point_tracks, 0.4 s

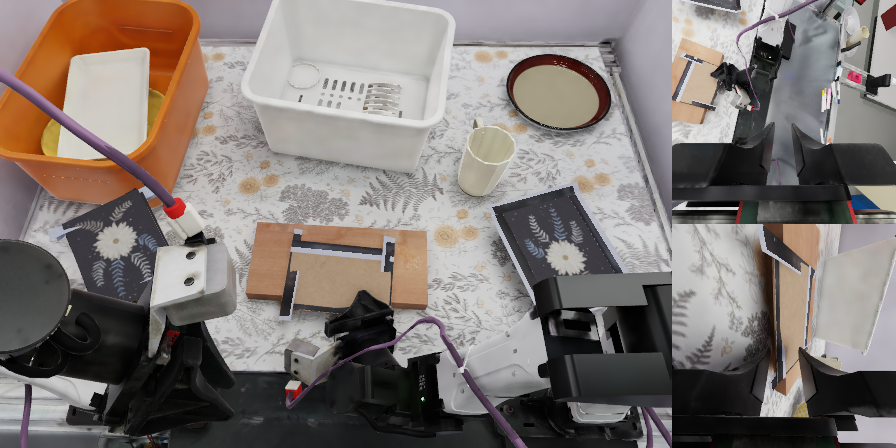R 36 131 771, -42 -47 78, 4 -87 -50, 40. L -94 140 416, 82 33 48, 17 65 -74, 26. Camera 775, -1 -48 -88
0: (399.7, 362.0, 0.678)
1: (358.0, 323.8, 0.786)
2: (360.6, 293.5, 0.756)
10: (68.4, 364.1, 0.359)
11: (222.8, 417.7, 0.399)
12: (222.6, 368.3, 0.433)

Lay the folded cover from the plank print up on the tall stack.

0: (398.3, 359.4, 0.668)
1: (356.6, 316.2, 0.772)
2: (358.5, 294.9, 0.751)
10: (68.4, 364.1, 0.359)
11: (222.8, 417.9, 0.399)
12: (222.6, 368.2, 0.434)
